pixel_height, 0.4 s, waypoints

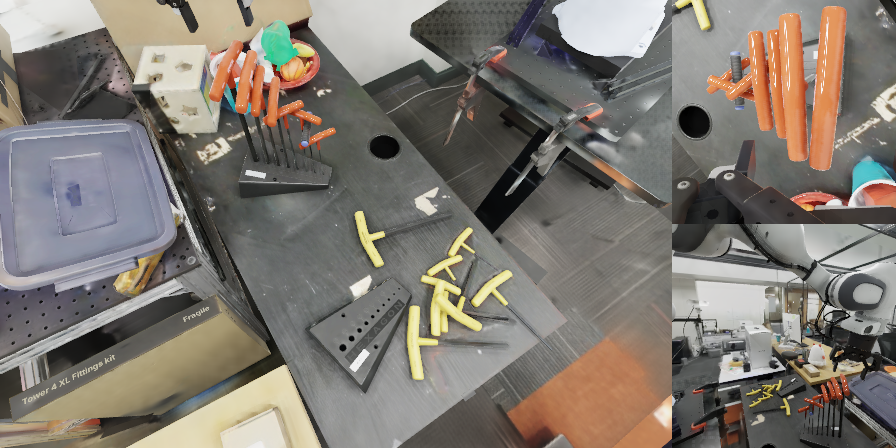R -173 364 518, 17 98 -14, -97 19 13, 89. Camera 706, 0 89 45, 100 0 0

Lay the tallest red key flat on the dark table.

R217028342500504500500
